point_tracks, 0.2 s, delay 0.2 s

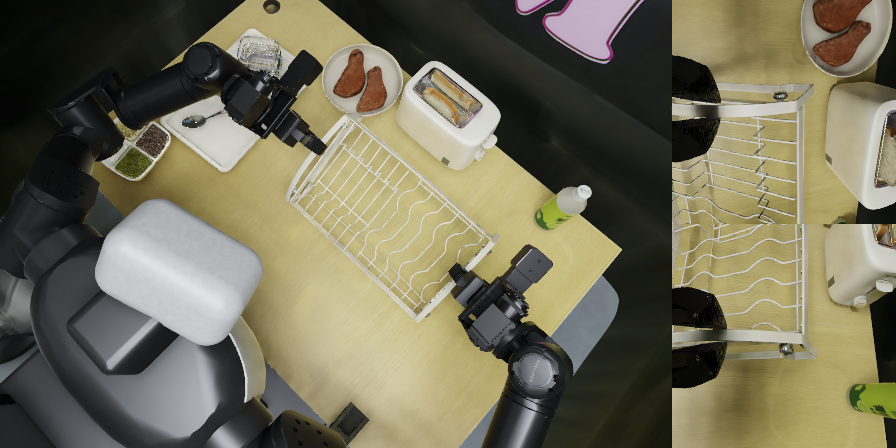R 257 100 1033, 4 -21 98, 76 64 10, 12. L -35 -170 1109, 47 19 86, 61 64 -47, 13. Camera 1228, 0 -27 -96
0: (476.1, 293.6, 0.916)
1: (456.8, 268.4, 1.032)
2: (468.6, 278.5, 1.035)
10: (289.9, 126.5, 1.005)
11: (324.6, 150.2, 1.101)
12: (315.4, 141.5, 1.117)

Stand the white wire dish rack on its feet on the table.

0: (491.0, 274.8, 0.945)
1: (469.4, 257.9, 1.063)
2: (476.1, 264.3, 1.065)
10: (308.6, 114.1, 1.033)
11: (335.7, 139.8, 1.134)
12: (329.8, 135.2, 1.143)
